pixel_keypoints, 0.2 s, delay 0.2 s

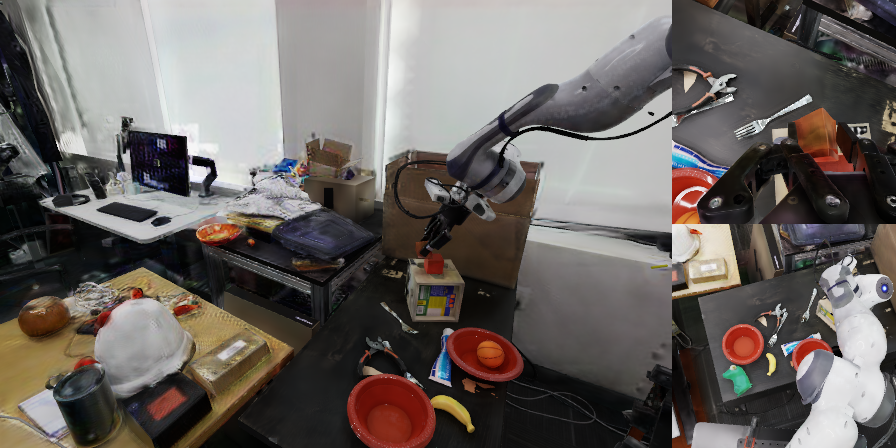R 251 70 940, -53 76 38, 9 -40 91, 43. Camera 653, 0 -92 -38

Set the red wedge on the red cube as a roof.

R627485529600535545599530507
